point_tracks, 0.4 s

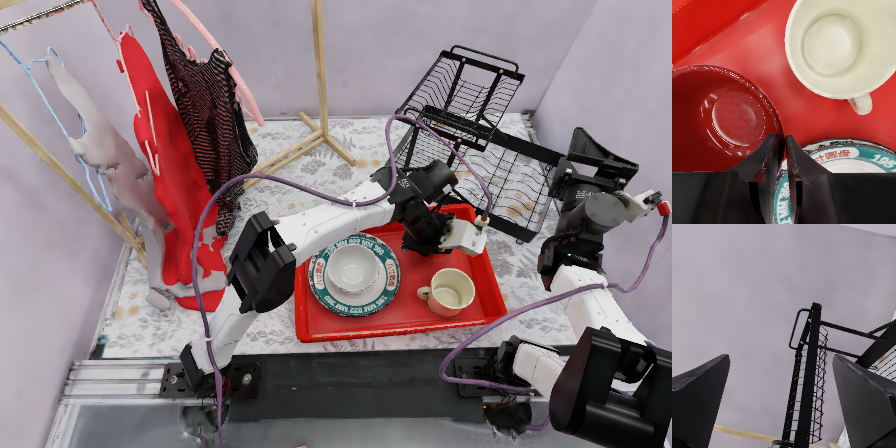R 453 -142 717, 44 -84 32, 22 44 87, 85. L 200 58 810, 57 54 62, -40 84 -37, 7. Camera 850, -3 -52 -86
0: (559.3, 201.3, 0.679)
1: (584.8, 131.1, 0.671)
2: (566.5, 165.3, 0.763)
10: (403.4, 220.4, 0.736)
11: (427.2, 256.6, 0.805)
12: (431.1, 245.9, 0.815)

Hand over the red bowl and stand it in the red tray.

0: (558.7, 201.9, 0.679)
1: (583.5, 131.7, 0.672)
2: (565.2, 165.6, 0.763)
10: (399.8, 231.4, 0.775)
11: (422.9, 263.5, 0.846)
12: (425.8, 255.7, 0.853)
